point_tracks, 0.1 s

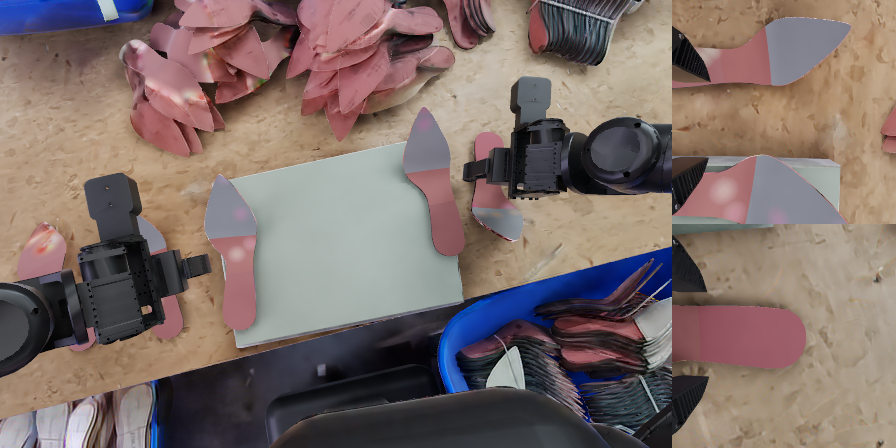R 287 -89 799, 3 0 100, 100 6 -3, 68. L -241 71 657, -8 2 100, 97 -24 8, 62. Camera 760, 0 -29 -96
0: (515.4, 167.9, 0.679)
1: (466.4, 174.8, 0.800)
2: (513.8, 177.6, 0.797)
10: (150.4, 278.1, 0.537)
11: (204.9, 263.5, 0.660)
12: (151.5, 276.7, 0.654)

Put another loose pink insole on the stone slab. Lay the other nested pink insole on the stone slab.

0: (515.3, 167.9, 0.679)
1: (466.2, 174.8, 0.800)
2: (514.0, 177.6, 0.798)
10: (128.3, 282.9, 0.536)
11: (184.9, 264.1, 0.659)
12: (131.6, 280.9, 0.651)
